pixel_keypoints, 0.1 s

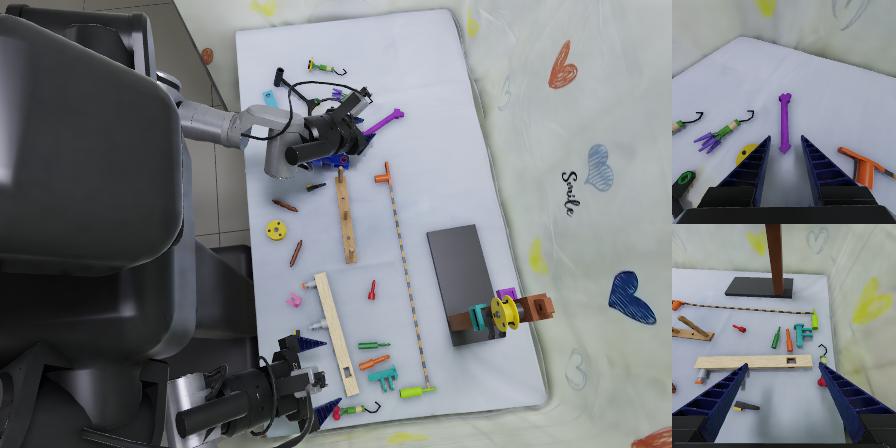R -12 285 820, 76 -5 64, 28 93 -25, 103. L 75 -233 1027, 66 -30 69, 59 77 -23, 46. Camera 970, 0 -27 -96

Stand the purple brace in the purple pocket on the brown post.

L500368506539370508525344505
